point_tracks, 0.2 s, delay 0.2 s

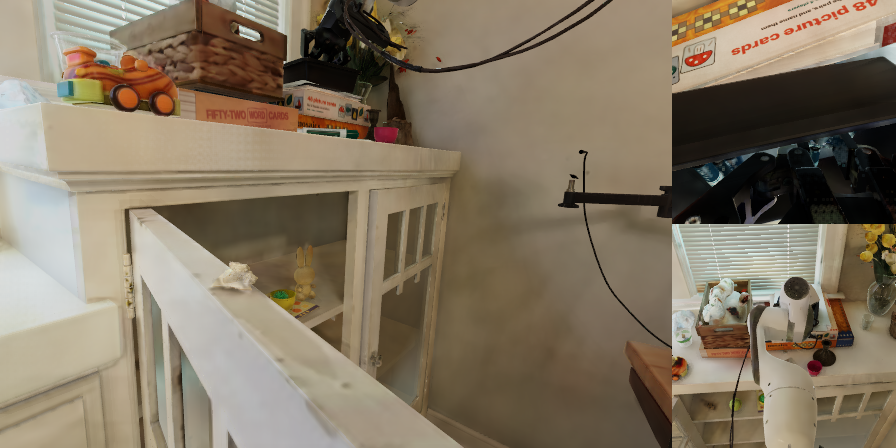R -61 -352 843, -52 69 51, -78 -12 -62, 25. Camera -33, 5 -98 -19
0: (336.4, 28.3, 0.782)
1: (318.1, 80.6, 0.857)
2: (302.6, 73.4, 0.829)

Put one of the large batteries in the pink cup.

0: (333.3, 28.4, 0.776)
1: (319.2, 81.5, 0.858)
2: (303.4, 76.7, 0.829)
